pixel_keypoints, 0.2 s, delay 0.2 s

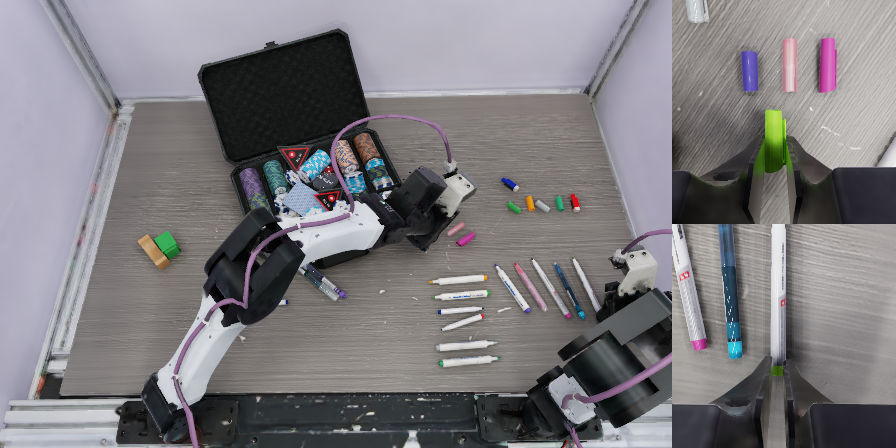R 492 165 960, -9 -21 97, 98 -19 5, 10. L 192 17 1043, 60 0 80, 58 68 -44, 13. Camera 951, -3 -50 -86

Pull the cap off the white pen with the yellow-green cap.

R806676509758634507768630506 L567518517598518520591508514
